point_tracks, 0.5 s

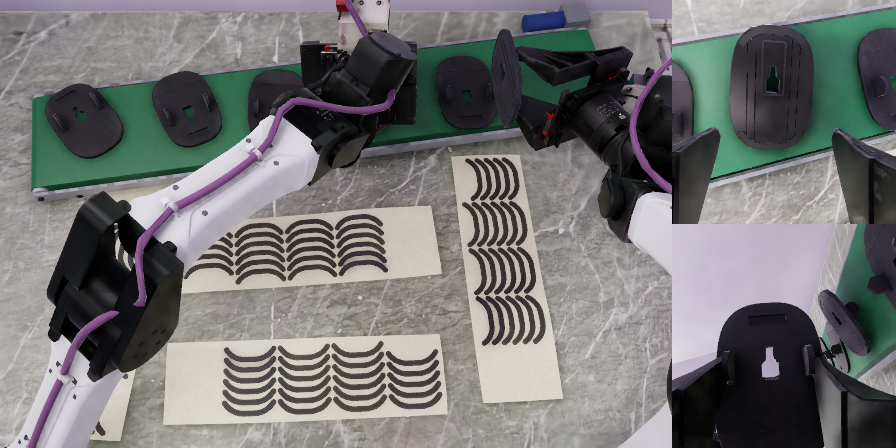R 229 -183 824, -42 -72 55, -3 62 78, 65. L 37 -175 883, 11 -54 84, 99 3 -12, 85. Camera 863, 2 -39 -92
0: (583.8, 138.3, 0.757)
1: (531.3, 46.8, 0.791)
2: (514.3, 101.8, 0.857)
10: (355.8, 129.7, 0.782)
11: (403.8, 91.7, 0.877)
12: (324.3, 91.2, 0.889)

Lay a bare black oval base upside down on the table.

0: (583.7, 138.5, 0.757)
1: (529.6, 52.3, 0.797)
2: (515.8, 97.1, 0.851)
10: (329.4, 128.6, 0.737)
11: (406.3, 76.9, 0.800)
12: (333.7, 100.9, 0.857)
